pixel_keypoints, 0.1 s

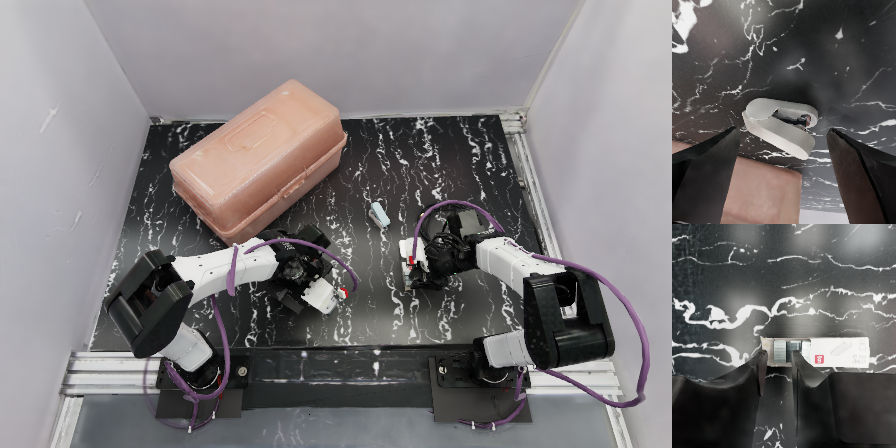R 184 134 981, -74 34 58, -4 -88 47, 24. L -105 124 986, 12 36 93, -57 79 -23, 80. Camera 953, 0 -50 -87

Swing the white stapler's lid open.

R620561500576594502574572498 L447559508448601510470554507
